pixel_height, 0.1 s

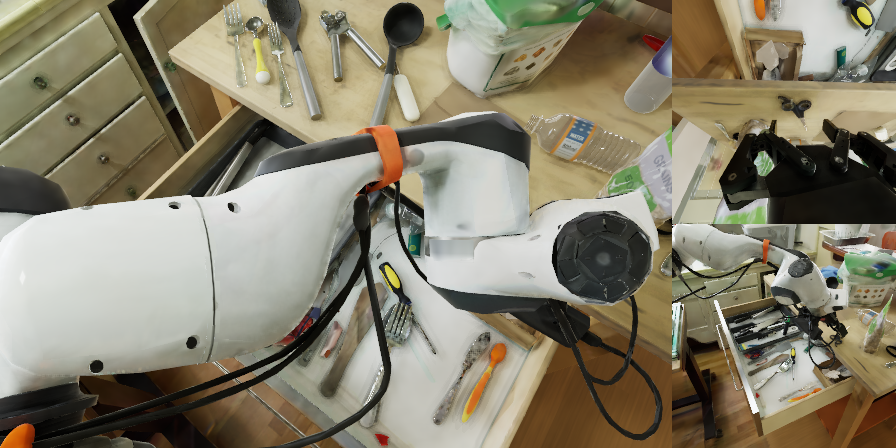R 297 577 282, 31 83 47, -83 0 56, 77. Camera 850, 0 89 45, 100 0 0

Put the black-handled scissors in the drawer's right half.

R532231251500500500499
